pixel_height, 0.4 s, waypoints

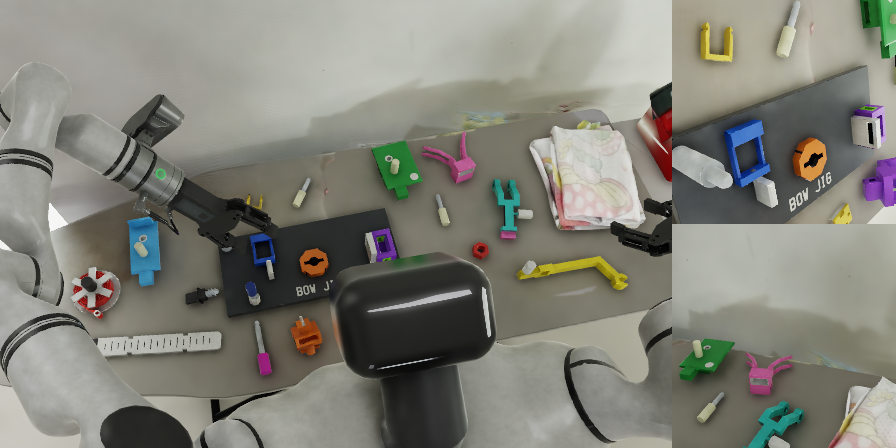R 432 719 398, -46 55 70, 83 0 55, 62. L -119 729 374, 69 71 -14, 72 -69 1, 62. Camera 870, 0 88 48, 100 0 0

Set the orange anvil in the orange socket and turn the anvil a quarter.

L294270125460498537500
